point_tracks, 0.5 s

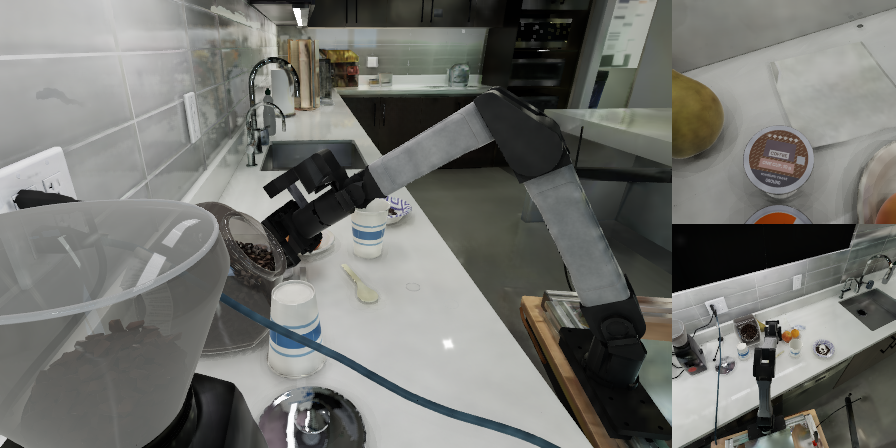R -104 76 777, -75 43 50, 34 -39 85, 65. Camera 420, 0 -91 -42
0: (328.5, 236.8, 0.717)
1: (273.9, 272.3, 0.740)
2: (293.5, 252.1, 0.813)

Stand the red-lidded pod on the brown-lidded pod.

0: (328.7, 236.4, 0.718)
1: (279.0, 266.8, 0.758)
2: (289.5, 256.2, 0.797)
